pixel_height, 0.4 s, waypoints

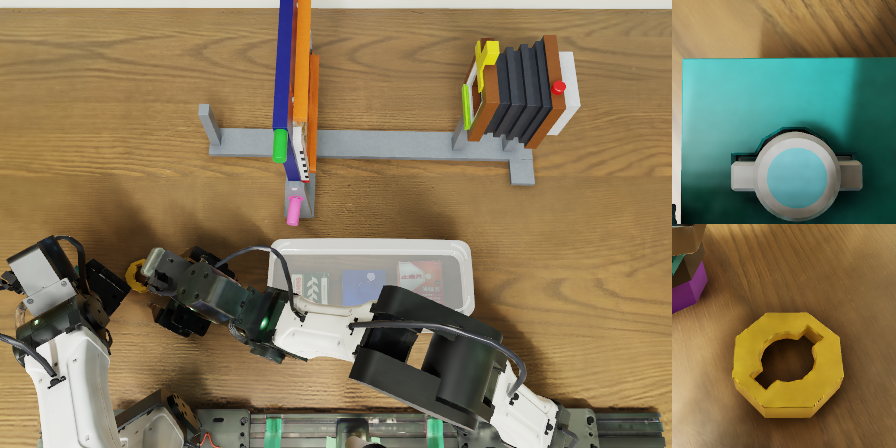R -249 837 194, -77 53 34, 40 -1 92, 73. L -366 822 160, -37 89 28, 59 -1 81, 69. Camera 890, 1 94 33, 100 -1 0

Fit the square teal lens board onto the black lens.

R169284052500500500501 L085304066499500500523
